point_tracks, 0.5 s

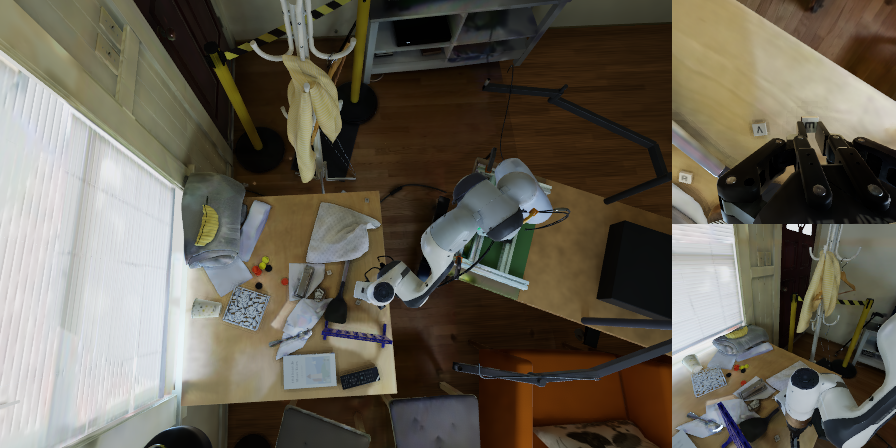R 155 308 1474, -1 23 97, 55 81 -19, 18. Camera 1552, 0 -24 -97
0: (375.4, 294.5, 1.357)
1: (369.5, 291.7, 1.477)
2: (374.4, 299.1, 1.470)

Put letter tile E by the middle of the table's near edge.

0: (376.6, 293.6, 1.375)
1: (372.1, 292.8, 1.494)
2: (374.6, 296.8, 1.489)
